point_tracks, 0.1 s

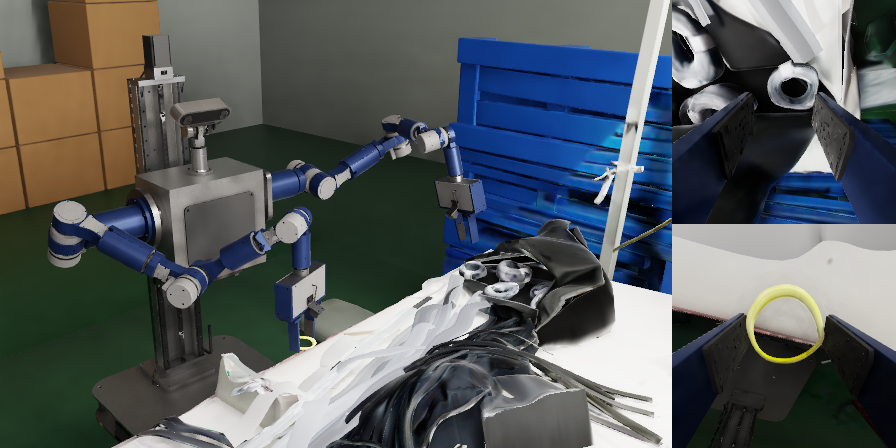R -80 273 1640, 0 94 34, -48 30 -82, 59. L 382 37 2013, 24 93 28, -52 -12 84, 44. Base. Camera 869, 0 -94 -34
0: (301.4, 293.8, 1.599)
1: (310.8, 332.9, 1.672)
2: (293.3, 347.4, 1.608)
10: (460.4, 197.7, 1.979)
11: (460.8, 235.3, 2.040)
12: (475.8, 238.3, 1.986)
base: (0.000, 0.000, 0.000)

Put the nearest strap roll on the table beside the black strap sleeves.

0: (298.2, 293.4, 1.589)
1: (307.2, 333.2, 1.660)
2: (290.6, 346.8, 1.600)
10: (460.4, 197.7, 1.979)
11: (461.0, 235.3, 2.039)
12: (475.6, 238.3, 1.987)
